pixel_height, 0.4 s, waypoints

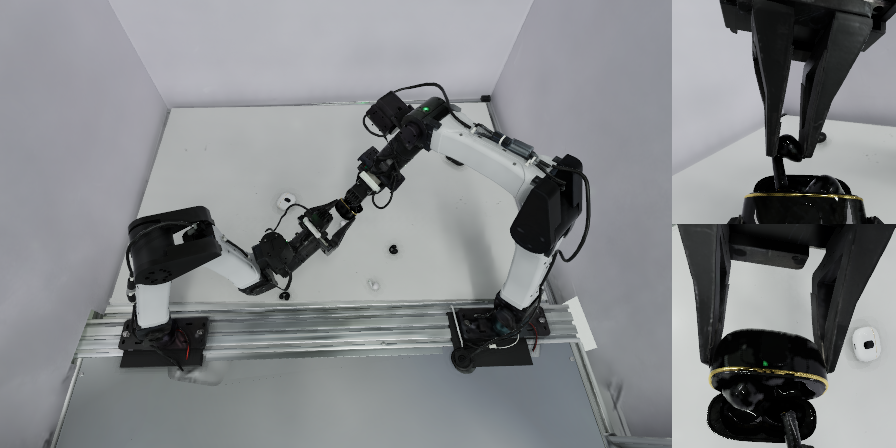R 44 662 457, -54 83 -12, -70 -36 61, 17. L 2 692 419, 75 -13 65, 66 22 -72, 54. Camera 876, -1 87 49, 100 2 0

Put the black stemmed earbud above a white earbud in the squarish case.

R361191214499500500487 L341215176498499503489
